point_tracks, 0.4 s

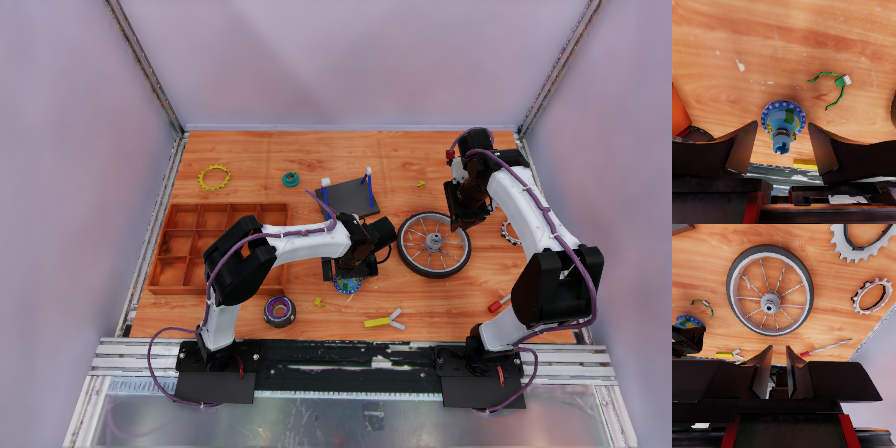R 294 2 904, -2 31 95, 99 -11 6, 22. L 30 134 977, -7 24 97, 99 -10 9, 83. Camera 936, -2 -51 -86
0: (477.0, 207.5, 0.790)
1: (449.6, 225.8, 0.903)
2: (466.7, 223.9, 0.905)
10: (352.6, 270.0, 0.861)
11: (366.9, 273.2, 0.982)
12: (327.9, 277.7, 0.972)

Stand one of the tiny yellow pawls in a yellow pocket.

0: (476.9, 207.4, 0.790)
1: (449.5, 225.9, 0.903)
2: (466.8, 223.9, 0.905)
10: (338.0, 264.5, 0.788)
11: (354.7, 270.6, 0.904)
12: (322.2, 269.4, 0.906)
